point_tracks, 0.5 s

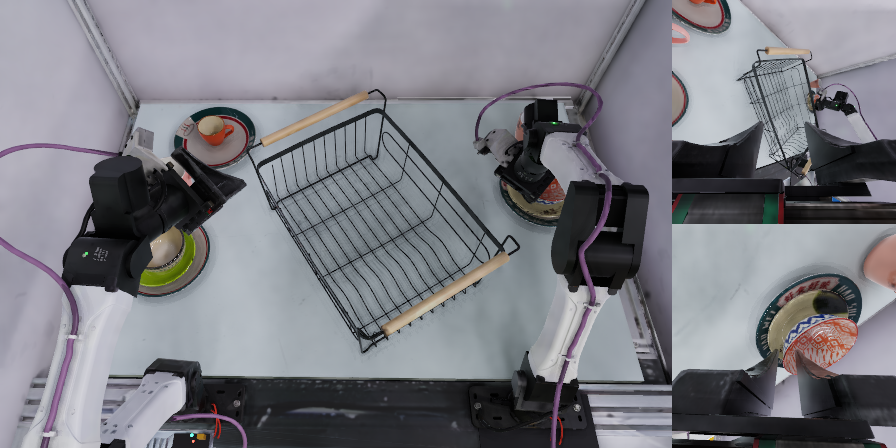R 420 -67 1069, 12 22 97, 65 -75 9, 26. L -179 -50 797, 39 -49 78, 65 -46 -61, 65. Camera 958, -2 -51 -86
0: (548.5, 175.0, 0.953)
1: (525.3, 200.7, 1.067)
2: (538.5, 184.7, 1.071)
10: (176.1, 230.1, 0.704)
11: (238.3, 179.2, 0.771)
12: (210.9, 205.6, 0.823)

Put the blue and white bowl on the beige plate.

0: (556.0, 163.5, 0.893)
1: (531.1, 195.0, 1.005)
2: (544.7, 178.4, 1.011)
10: (176.1, 230.2, 0.704)
11: (238.3, 179.2, 0.771)
12: (210.9, 205.6, 0.824)
